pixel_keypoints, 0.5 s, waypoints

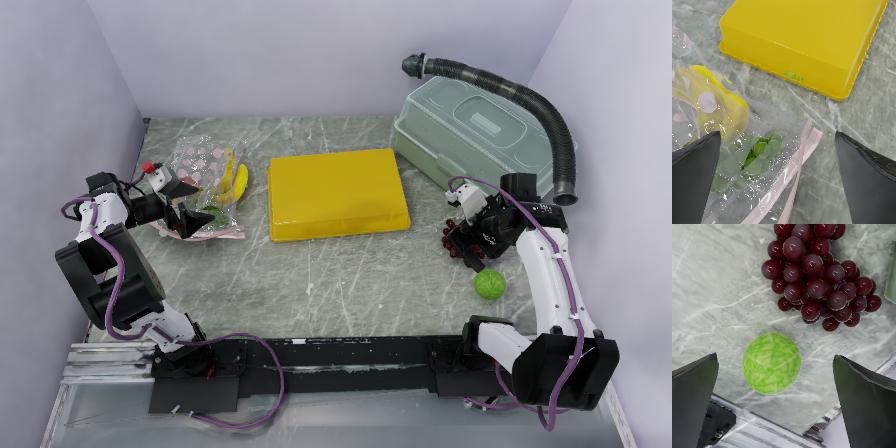R 321 54 910, -17 13 98, 73 -64 22, 87. L -310 -49 933, 80 -34 50, 56 73 -40, 87. Camera 942, 1 -51 -86

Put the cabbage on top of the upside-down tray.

R693531488643568484684538486 L313496493377496483357443490
